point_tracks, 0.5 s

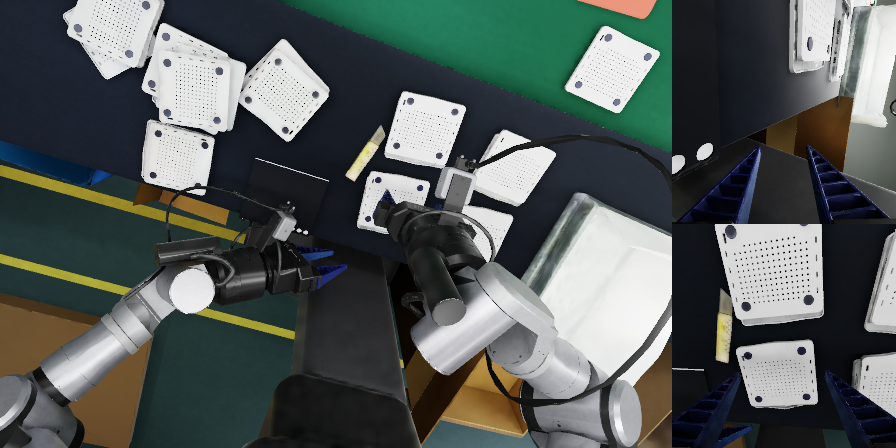R 123 -38 758, -7 -54 84, 94 23 23, 87. L 0 65 877, 86 -15 49, 50 46 -73, 48. Camera 751, 1 47 -88
0: (431.5, 244.0, 0.658)
1: (382.4, 192.0, 0.745)
2: (443.4, 208.5, 0.770)
10: (275.9, 272.1, 0.818)
11: (345.2, 268.9, 0.852)
12: (326.8, 249.9, 0.902)

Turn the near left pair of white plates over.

0: (415.1, 210.1, 0.669)
1: (371.9, 171.0, 0.770)
2: (436.2, 182.7, 0.780)
10: (275.9, 272.3, 0.818)
11: (345.2, 269.0, 0.852)
12: (326.8, 250.0, 0.902)
